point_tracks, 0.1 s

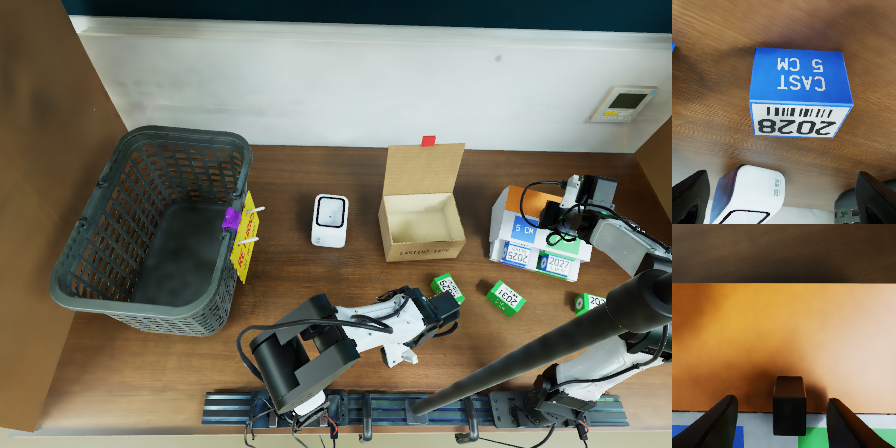R 542 -17 1002, 13 -10 99, 96 25 -11, 47. L 73 198 885, -32 6 95, -85 42 -31, 75. Camera 940, 4 -54 -84
0: (573.7, 221.8, 0.884)
1: (538.6, 214.0, 1.006)
2: (565.7, 220.7, 0.999)
10: (393.3, 322.9, 0.771)
11: (350.7, 324.2, 0.870)
12: (386.2, 303.1, 0.900)

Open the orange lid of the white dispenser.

0: (576.5, 218.3, 0.886)
1: (542.2, 210.8, 1.007)
2: (567.0, 216.9, 1.001)
10: (393.2, 323.0, 0.771)
11: (350.6, 324.3, 0.870)
12: (386.2, 303.0, 0.900)
